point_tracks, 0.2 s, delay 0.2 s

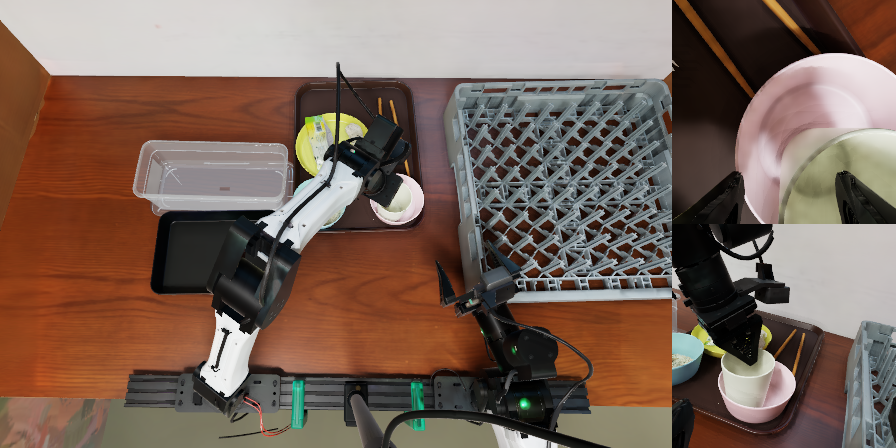R 225 59 734, -34 -87 35, 93 -37 -2, 91. L 102 -79 893, 34 6 94, 80 50 -33, 43. Camera 903, -1 -34 -94
0: (496.8, 322.9, 0.692)
1: (434.7, 269.4, 0.735)
2: (493.6, 245.9, 0.732)
10: (368.4, 178.3, 0.781)
11: (396.2, 194.3, 0.883)
12: (371.4, 180.5, 0.904)

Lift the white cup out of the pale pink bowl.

0: (496.8, 322.9, 0.692)
1: (434.7, 269.4, 0.735)
2: (493.7, 245.9, 0.732)
10: (368.3, 179.2, 0.783)
11: (386.9, 189.8, 0.893)
12: (378.9, 185.6, 0.899)
